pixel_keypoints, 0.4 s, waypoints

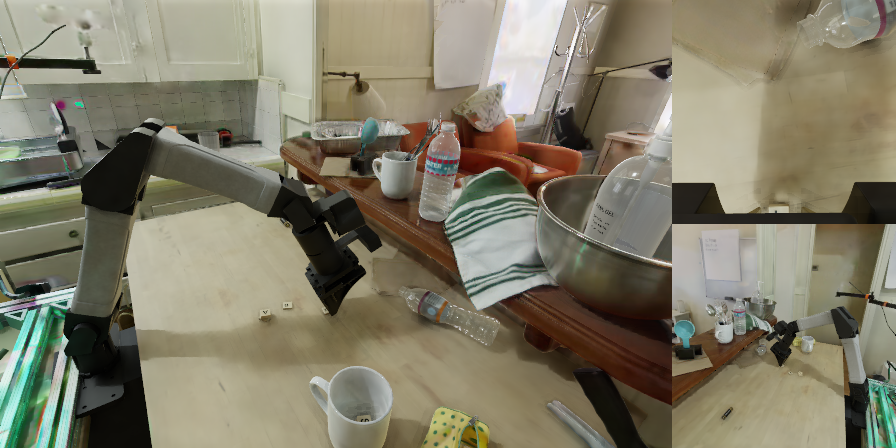R -15 165 693, 38 73 57, 40 43 -81, 35. Camera 488, 3 -88 -47

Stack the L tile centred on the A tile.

R465566502486612498495635506
